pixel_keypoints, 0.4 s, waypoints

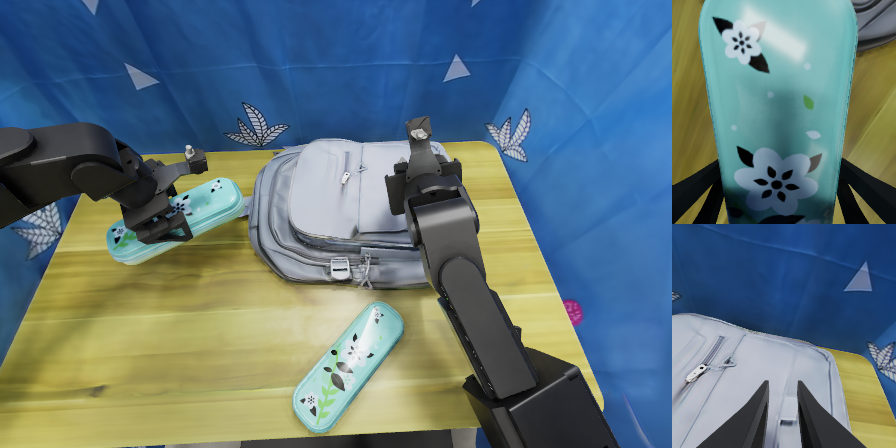R 123 -102 490, -2 -61 79, 97 -21 -15, 21. L -269 -10 512, 16 41 90, 49 76 -43, 79. Base. Camera 558, -1 -50 -87

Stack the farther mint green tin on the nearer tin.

R611450505571397500599391510 L300450441360527472350487438 B500500500
